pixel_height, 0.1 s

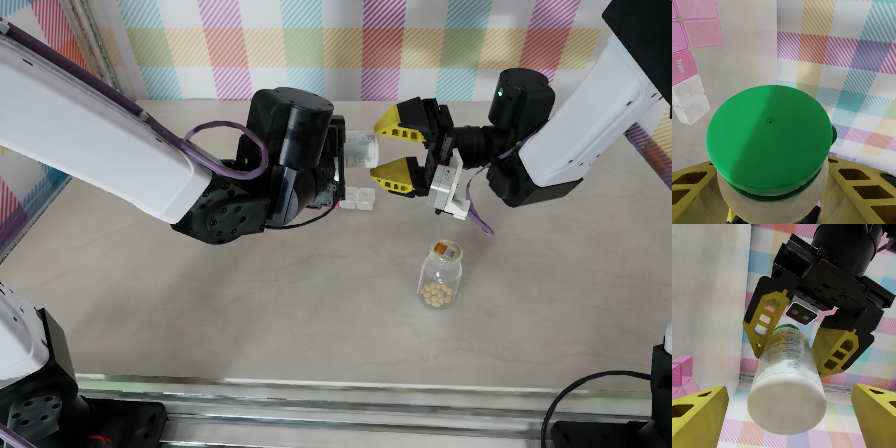R 56 320 475, -100 0 -7, 1 -98 -19, 76. L -7 319 479, 31 31 90, 0 -95 32, 49. Camera 479, -1 69 72, 100 1 0

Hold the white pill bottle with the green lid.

R368149158500505499501 L334151159500500500494
